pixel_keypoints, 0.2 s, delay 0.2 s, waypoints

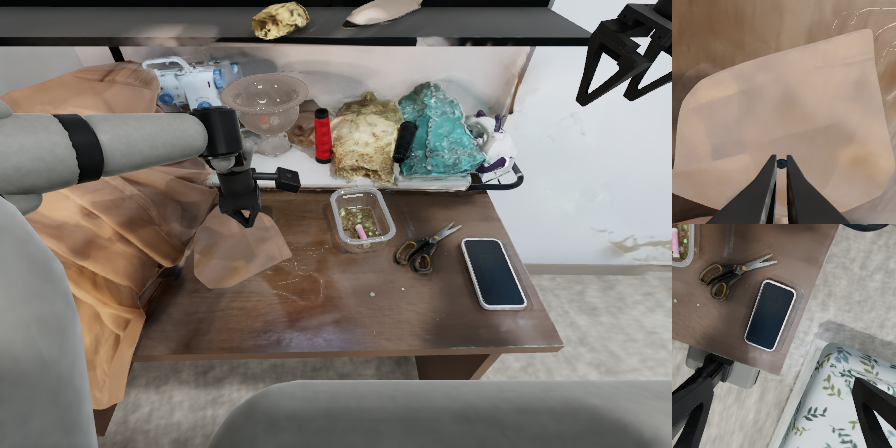R 353 -168 426, -15 58 80, 93 -19 31, 89. L -173 -5 653, 0 69 72, 21 71 -67, 6. Base. Camera 527, 1 -69 -72

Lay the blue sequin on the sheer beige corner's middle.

R864147498744310500800302499 L395439514409515515408504509 B500500500
